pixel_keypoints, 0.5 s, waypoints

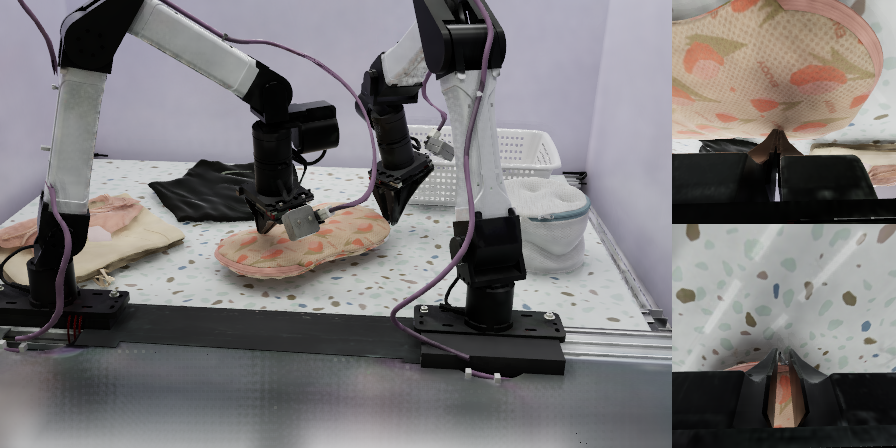R 104 -13 1384, 24 82 51, 59 30 -75, 14. L -115 8 1256, 0 85 53, -80 32 -51, 0. Camera 547, 1 -93 -37

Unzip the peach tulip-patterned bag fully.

R526393519528475519541480527 L424420501420524494431519495
